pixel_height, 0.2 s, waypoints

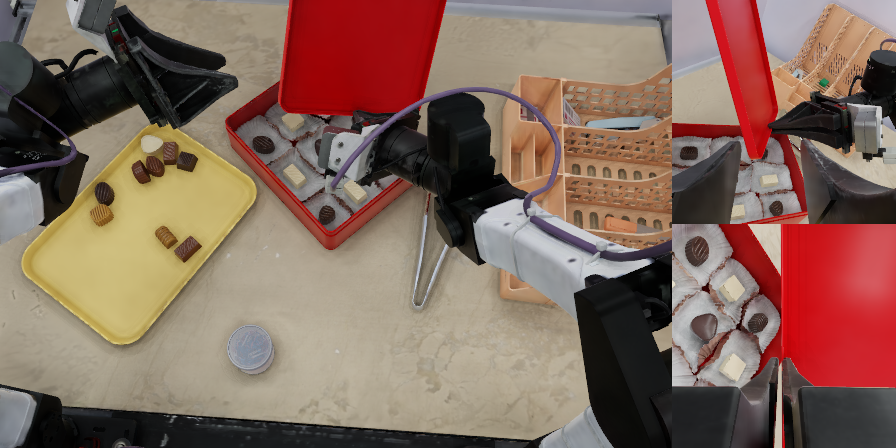R 34 655 424, -73 32 60, 16 -78 60, 2. L -125 528 406, 88 -10 46, 40 -35 -85, 46. Camera 808, 1 92 39, 100 -1 0

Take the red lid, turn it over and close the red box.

R348106187524494506498 L218068280500500500499
